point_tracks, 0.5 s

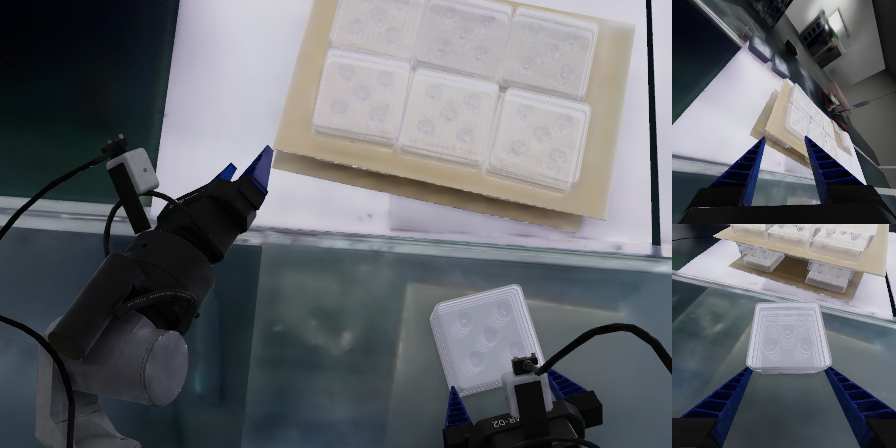R 185 178 1070, -18 -52 83, 97 -24 7, 103. L -96 -67 1017, 35 -70 63, 69 -26 -67, 60. Camera 1118, 0 -30 -96
0: (538.4, 458.6, 0.970)
1: (447.3, 395.0, 1.066)
2: (551.9, 368.1, 1.075)
10: (197.9, 240.8, 0.941)
11: (271.1, 149.8, 0.990)
12: (223.8, 172.4, 1.044)

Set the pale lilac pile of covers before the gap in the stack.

0: (530.3, 440.1, 0.986)
1: (442.0, 378.6, 1.082)
2: (543.8, 352.5, 1.090)
10: (224.9, 257.8, 1.001)
11: (277.0, 162.1, 1.043)
12: (263.4, 190.3, 1.094)
